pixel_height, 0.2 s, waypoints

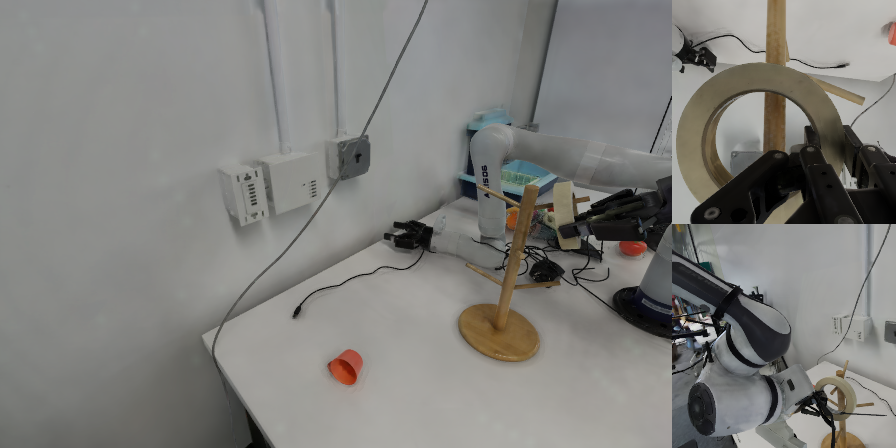R 367 271 471, -69 53 48, -56 2 -83, 21. Camera 574, -2 46 89, 100 5 0

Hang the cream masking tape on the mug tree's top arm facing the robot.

R557234287499499500480
